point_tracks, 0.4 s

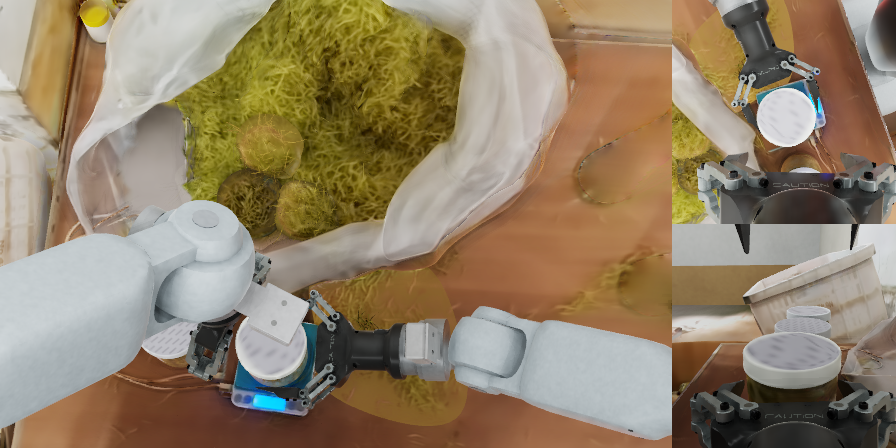R -98 159 1169, -96 1 27, 7 -96 29, 101. L -113 117 1045, 1 29 96, -43 87 -26, 101. Camera 1250, 0 -29 -96
0: (350.2, 350.0, 1.136)
1: (255.4, 395.4, 1.151)
2: (264.0, 301.7, 1.186)
10: (224.1, 304.5, 0.930)
11: (212.6, 373.8, 1.029)
12: (260.8, 279.5, 1.060)

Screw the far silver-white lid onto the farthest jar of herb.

0: (350.9, 349.4, 1.139)
1: (258.4, 374.9, 1.162)
2: (263.4, 320.5, 1.183)
10: (236.9, 308.6, 0.941)
11: (223.8, 377.1, 1.039)
12: (271.7, 283.8, 1.071)
